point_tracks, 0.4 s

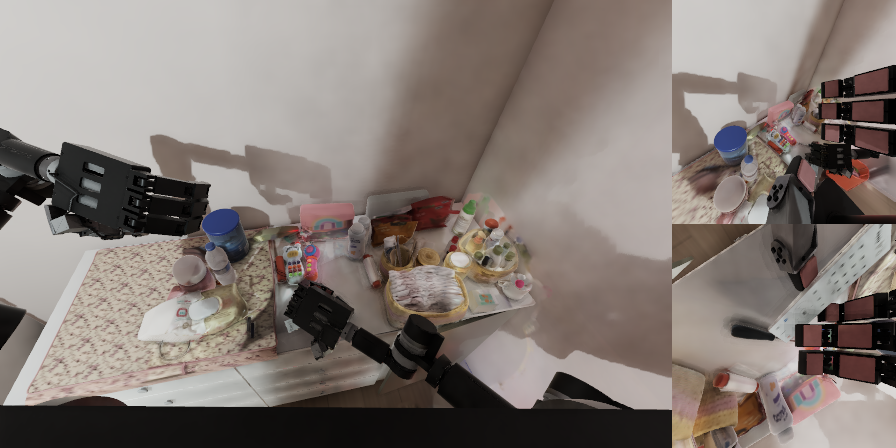R -70 275 849, -70 49 52, -20 -83 52, 14, tips -26 91 162, -20 130 157, -38 118 106, -36 140 84. L -334 -11 563, 29 87 40, -92 37 -15, 59, tips -24 -98 157, -20 -158 170, -29 -180 146, -28 -198 118. Base. Camera 862, 1 -68 -73
0: (340.7, 299.2, 0.786)
1: (314.2, 318.1, 0.840)
2: (312.4, 307.2, 0.858)
3: (-0.026, 0.091, 0.162)
4: (-0.020, 0.130, 0.157)
5: (-0.038, 0.118, 0.106)
6: (-0.036, 0.140, 0.084)
10: (139.8, 162.7, 0.515)
11: (153.9, 225.8, 0.557)
12: (192.6, 211.6, 0.569)
13: (-0.024, -0.098, 0.157)
14: (-0.020, -0.158, 0.170)
15: (-0.029, -0.180, 0.146)
16: (-0.028, -0.198, 0.118)
base: (0.000, 0.000, 0.000)

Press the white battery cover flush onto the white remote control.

0: (340.4, 299.9, 0.789)
1: (314.0, 318.4, 0.844)
2: (312.3, 308.1, 0.860)
10: (139.9, 162.7, 0.515)
11: (154.1, 225.8, 0.557)
12: (192.4, 211.7, 0.569)
13: (-0.025, -0.098, 0.157)
14: (-0.021, -0.158, 0.170)
15: (-0.029, -0.181, 0.147)
